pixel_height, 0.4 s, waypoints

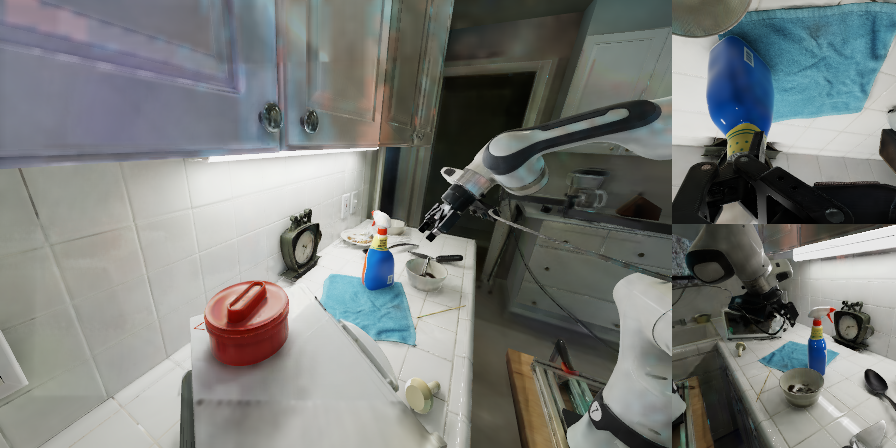R 274 273 690, -58 82 -3, -9 -10 -99, 88. Camera 504, 1 34 94, 100 -4 0

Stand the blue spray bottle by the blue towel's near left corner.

R408232217506480535500
